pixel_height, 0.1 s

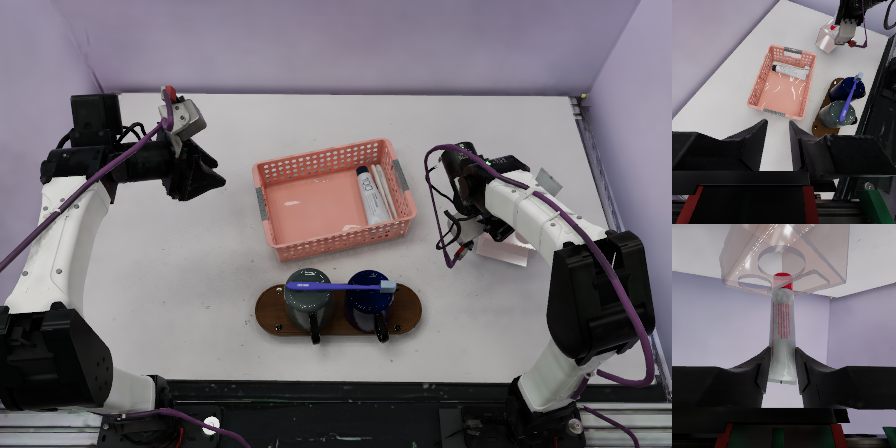R 350 784 532, 66 67 33, -43 -2 90, 39. L -203 687 518, 80 41 43, 47 0 -88, 34. Camera 952, -1 86 52, 100 1 0

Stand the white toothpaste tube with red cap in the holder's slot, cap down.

R535197160500500500461 L215170265500500500501
